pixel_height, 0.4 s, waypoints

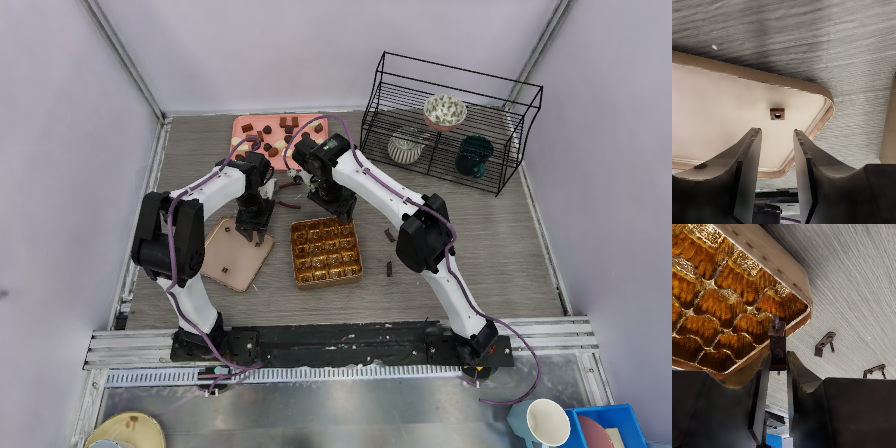R 12 833 442, 2 100 6, 62 -6 78, 14. L -224 901 420, 0 100 0, 99 0 -17, 27. Camera 939, -1 89 45, 100 1 0

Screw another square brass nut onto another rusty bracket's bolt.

R344220089496499496486 L257239021499498500501
